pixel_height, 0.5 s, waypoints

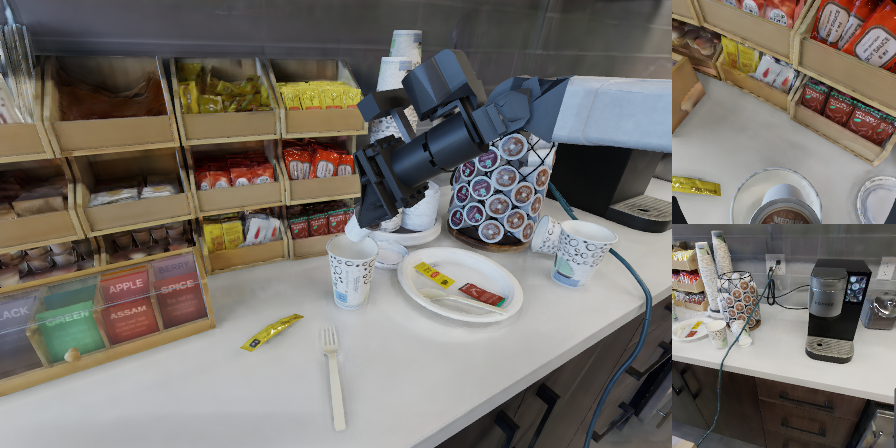R 61 227 461, -63 60 49, 60 -1 80, 42. Camera 400, 1 46 89, 100 -2 0

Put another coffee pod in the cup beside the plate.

R362235138500499500496
